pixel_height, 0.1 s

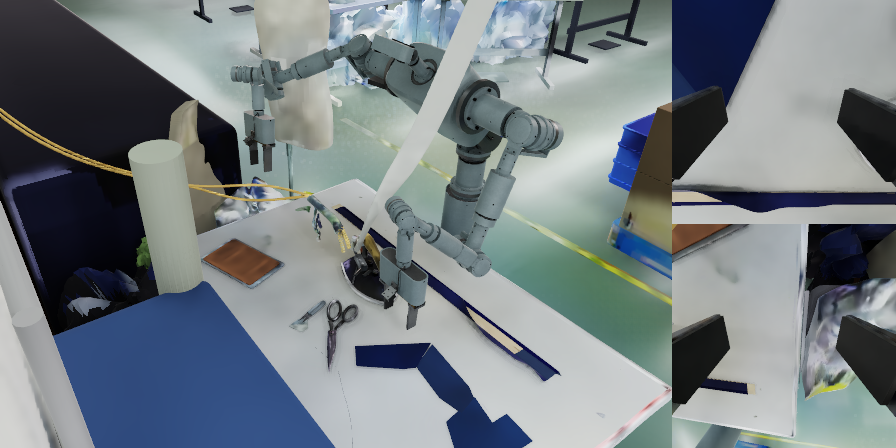R -260 988 1811, -1 98 -19, -58 15 80, 88. L 174 1115 1196, 1 100 1, -57 0 82, 88. Camera 1185, 0 56 83, 100 0 0

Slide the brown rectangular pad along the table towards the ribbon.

R245166265472497504500 L400314068
